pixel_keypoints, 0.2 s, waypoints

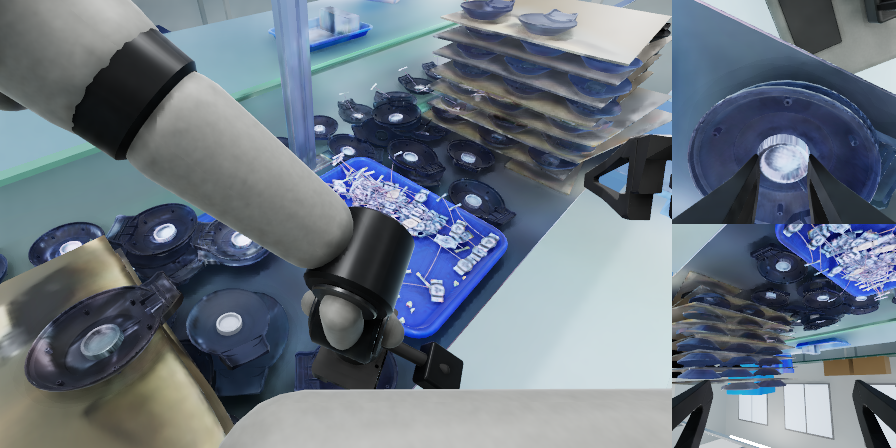R 301 -43 329, -5 -11 99, -100 0 -5, 89. L 23 185 423, 0 69 72, -39 66 -64, 29. Base. Camera 466, 0 -70 -72

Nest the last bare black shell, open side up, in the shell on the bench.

L522656501508757491525686511 B500500499
